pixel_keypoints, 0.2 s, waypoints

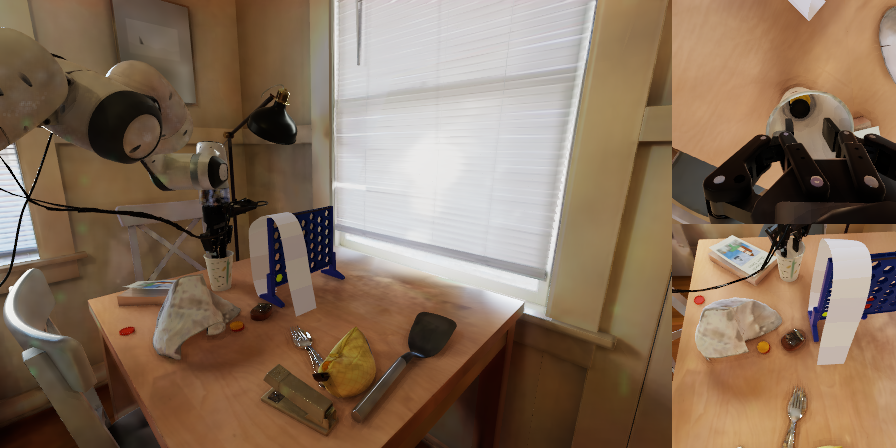R -363 104 1020, -1 97 22, -26 21 -94, 38. Camera 434, 0 -97 -23

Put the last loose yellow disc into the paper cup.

R381460472390514479377523469
